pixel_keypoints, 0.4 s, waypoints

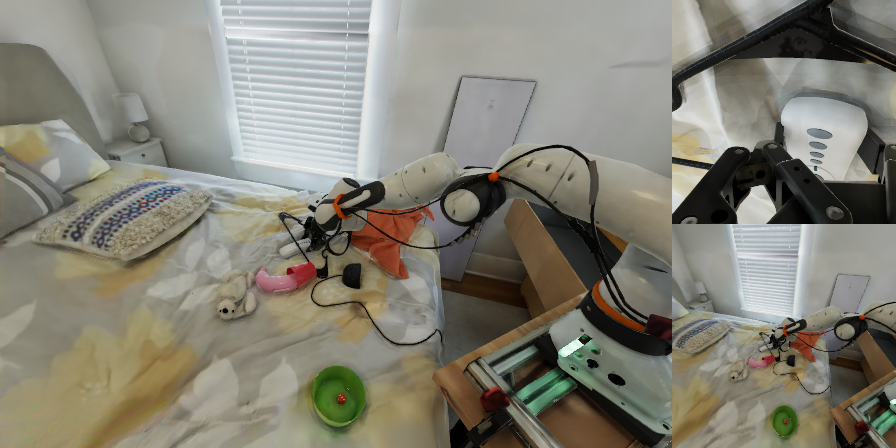R -120 82 1090, -50 65 57, 37 76 -54, 60. Camera 667, 3 -83 -56

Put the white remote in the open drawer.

R483479459479502476484513498
